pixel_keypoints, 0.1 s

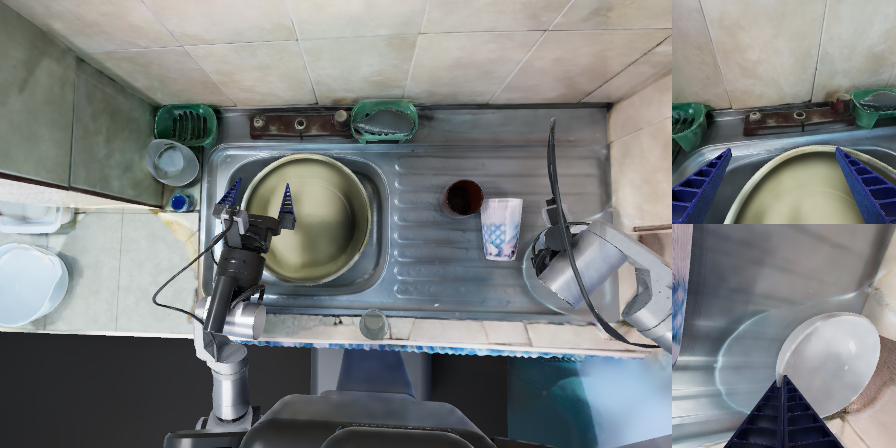R 486 71 792, 41 -1 91, 88 -26 -39, 3. L -155 -84 794, 16 -94 30, 99 14 -10, 103. Camera 896, -8 -7 -99

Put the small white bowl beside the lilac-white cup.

R733562492719553492728551495
